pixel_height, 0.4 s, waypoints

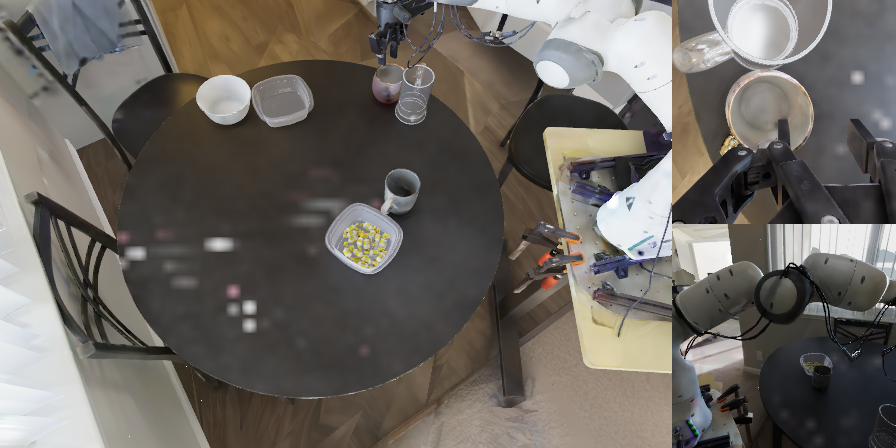R 139 877 976, 3 98 -21, -70 -13 -70, 46. Camera 1053, -1 89 46, 100 1 0

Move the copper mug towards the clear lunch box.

R380076108498509500499
